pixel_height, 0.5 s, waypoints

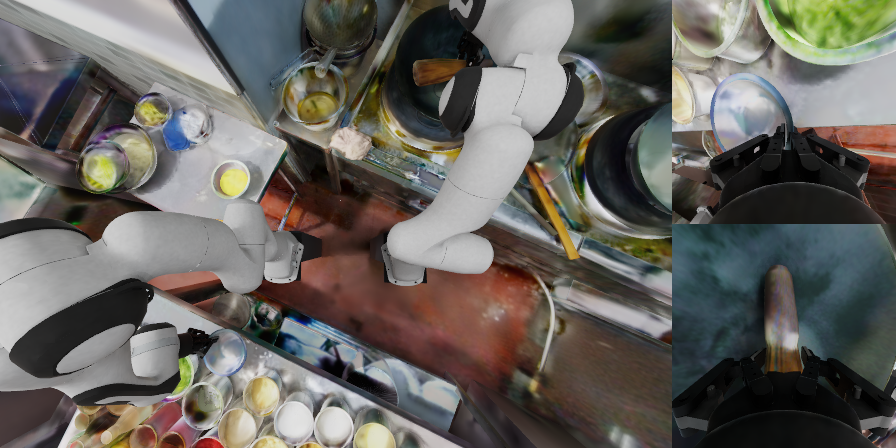R 428 745 679, 3 99 -15, 18 -16 -97, 54. L -526 817 -339, 29 94 -18, -79 34 51, 5. Camera 864, -7 99 12, 100 7 0

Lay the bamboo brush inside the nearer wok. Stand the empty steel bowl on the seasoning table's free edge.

R460072105500500501531 L216341024497504497495
